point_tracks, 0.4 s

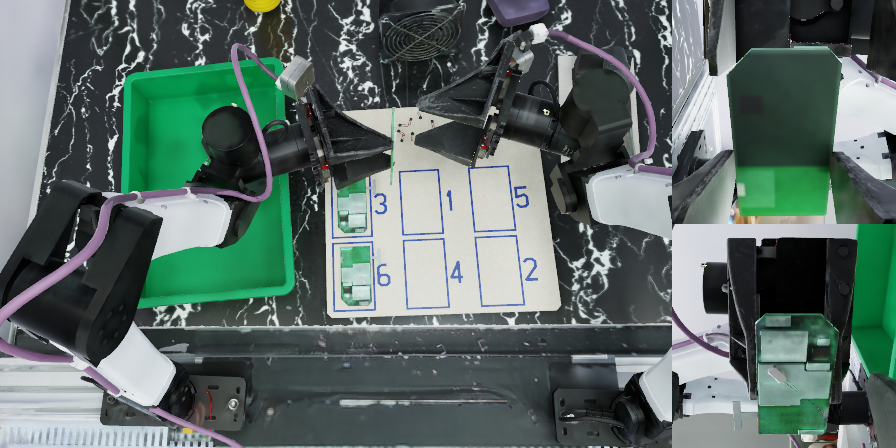R 113 -128 723, -93 -31 18, 9 29 95, 88. L 57 -94 729, 96 -28 4, -6 -32 -95, 43. Camera 850, -8 -30 -95
0: (525.1, 147.3, 0.701)
1: (430.9, 97.5, 0.672)
2: (425.7, 138.3, 0.775)
10: (288.5, 175.1, 0.725)
11: (382.3, 136.4, 0.699)
12: (381.4, 159.0, 0.759)

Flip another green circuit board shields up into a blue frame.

0: (523.4, 149.9, 0.702)
1: (428.7, 101.9, 0.672)
2: (423.6, 142.8, 0.775)
10: (288.6, 173.4, 0.719)
11: (382.6, 135.9, 0.697)
12: (382.6, 153.4, 0.745)
